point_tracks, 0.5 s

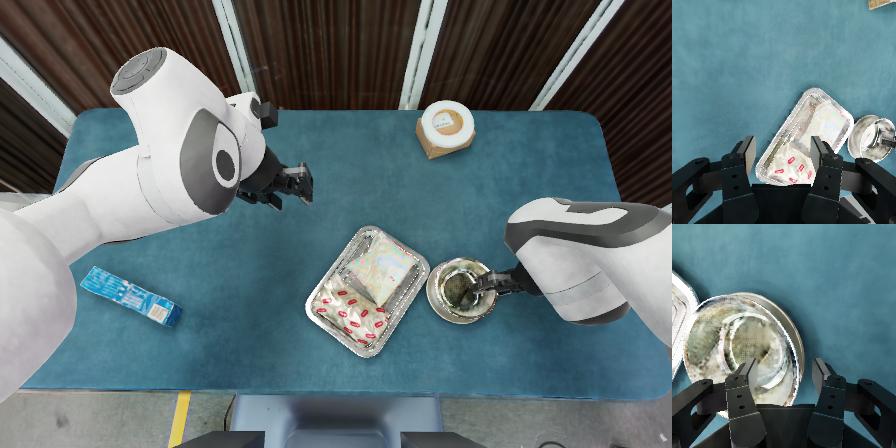R 317 133 797, -34 35 87, 94 12 32, 50. L -78 -42 672, 36 34 87, 93 -14 -34, 50. Camera 834, -1 -37 -93
0: (537.3, 274.8, 0.692)
1: (476.7, 287.6, 0.785)
2: (504.4, 289.8, 0.808)
10: (252.5, 167.0, 0.568)
11: (309.0, 196.2, 0.660)
12: (273.0, 202.7, 0.684)

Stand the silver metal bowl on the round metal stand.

0: (572.9, 262.0, 0.620)
1: (501.4, 277.7, 0.713)
2: (531.1, 280.5, 0.735)
10: (252.5, 167.0, 0.568)
11: (309.2, 196.2, 0.660)
12: (272.9, 202.8, 0.684)
